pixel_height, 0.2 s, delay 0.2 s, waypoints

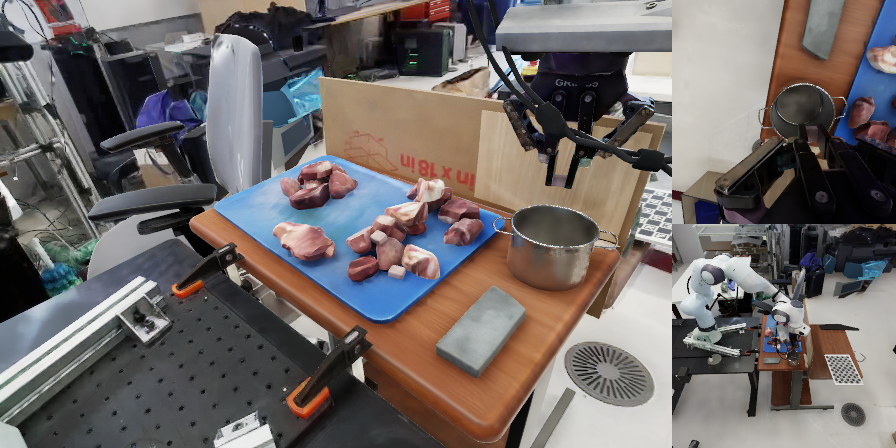R 229 224 409, -1 100 -3, -84 1 54, 16. Camera 358, -6 54 84, 99 11 0

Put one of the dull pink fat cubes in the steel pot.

R568213084503503500501
